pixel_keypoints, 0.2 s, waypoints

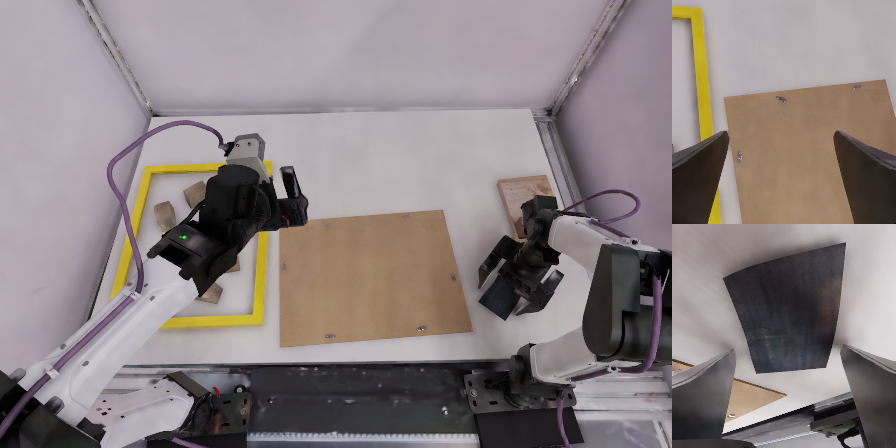R 359 155 876, 2 52 85, 74 57 -36, 87. L -102 -41 744, 24 -48 84, 95 -6 -31, 87. Camera 856, -3 -51 -86

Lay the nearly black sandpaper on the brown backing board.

R683576507641588506685633506
